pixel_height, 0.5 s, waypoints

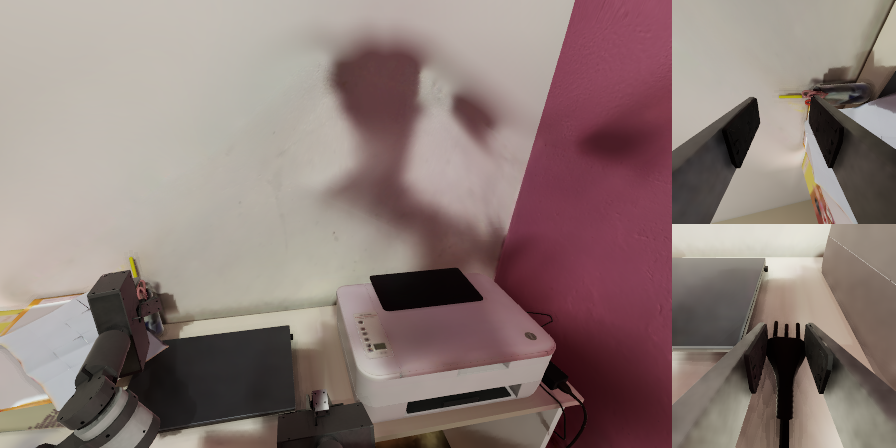R -34 622 439, -15 50 85, 98 0 18, 30. L -407 414 528, -37 17 91, 7 99 -16, 42. Base. Camera 656, 0 43 90, 100 -1 0

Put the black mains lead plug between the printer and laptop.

R317407017500500500517 L135293243500500500498 B500500500
